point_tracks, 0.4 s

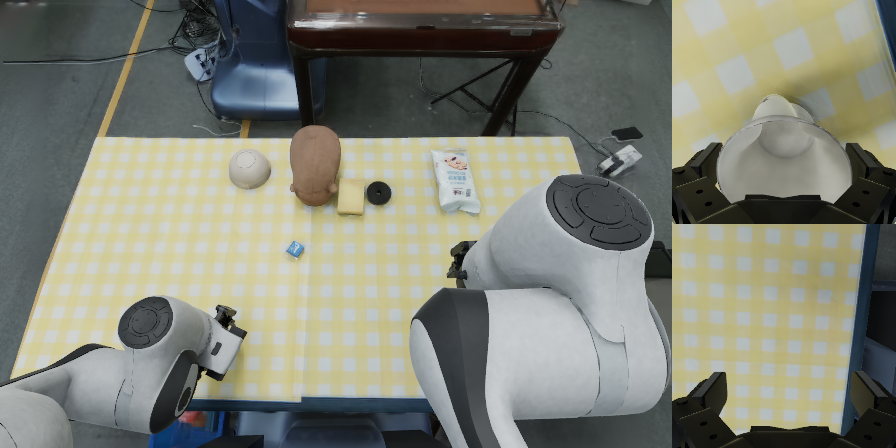R 191 124 552, 2 41 91, 5 91 -41, 85. L -252 259 771, 0 40 92, -41 84 -36, 85. Camera 867, 0 -40 -92
0: (488.5, 283.7, 0.443)
1: (453.1, 271.1, 0.574)
2: (466.4, 339.1, 0.531)
10: (200.4, 338.1, 0.661)
11: (206.6, 367.7, 0.752)
12: (232.2, 321.1, 0.790)

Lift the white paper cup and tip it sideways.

10: (200.0, 337.6, 0.661)
11: (208.5, 363.1, 0.755)
12: (229.6, 324.5, 0.787)
